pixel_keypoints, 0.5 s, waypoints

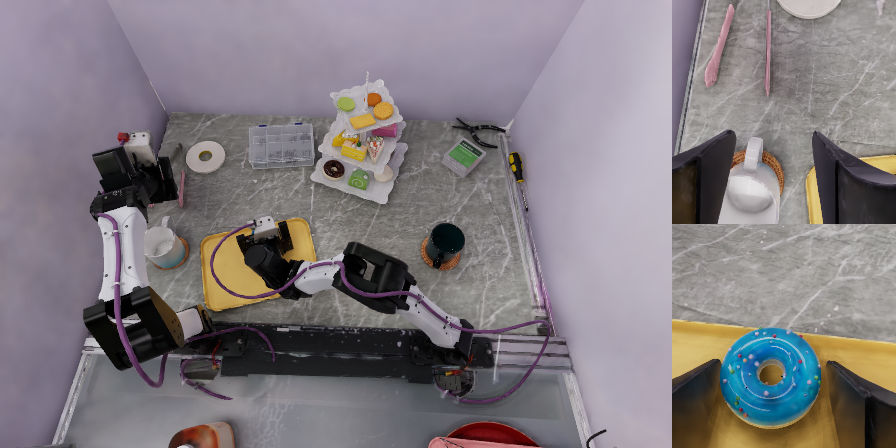R -202 29 1050, -33 -69 65, 94 -30 17, 80. L -426 -91 918, -11 -38 92, 99 -11 7, 57. Camera 972, 1 -46 -89

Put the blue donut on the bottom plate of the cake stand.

R437557472415514479440502474 L309469500343442500311447501
